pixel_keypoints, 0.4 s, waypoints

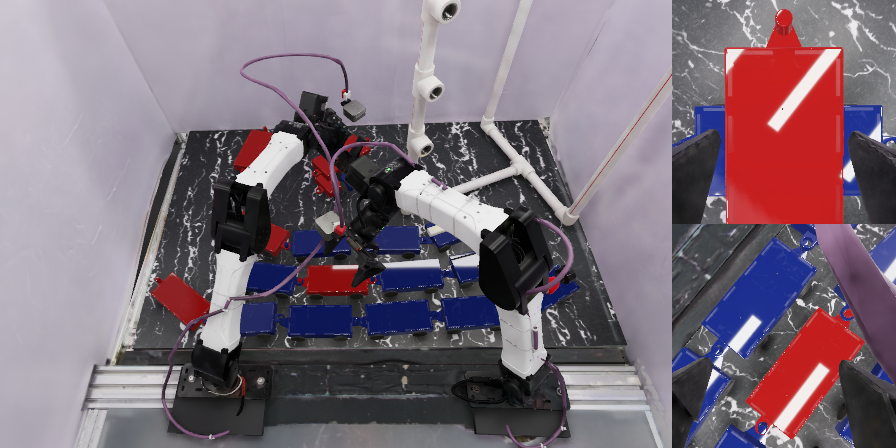R 10 88 860, -64 74 22, -60 -65 46, 91. L 25 -188 1097, 63 -7 77, 62 65 -44, 92. Camera 939, -5 -53 -84

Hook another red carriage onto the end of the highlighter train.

R542499500522593498488535501 L480389499522411501498377497
